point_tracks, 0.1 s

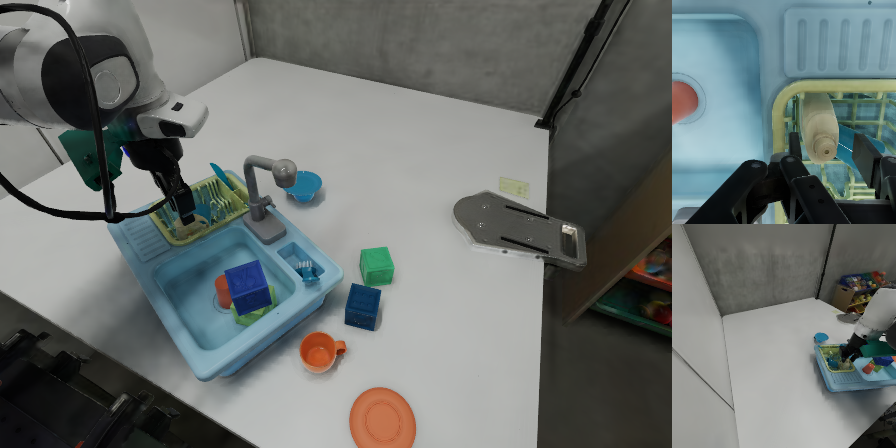R -275 -22 597, -2 70 72, -66 -55 52, 43. Camera 557, 2 -69 -72
0: (157.5, 154.8, 0.512)
1: (189.5, 221.4, 0.581)
2: (174.5, 202.6, 0.614)

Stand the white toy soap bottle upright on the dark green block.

0: (157.7, 154.8, 0.512)
1: (184.5, 215.2, 0.592)
2: (179.2, 208.4, 0.603)
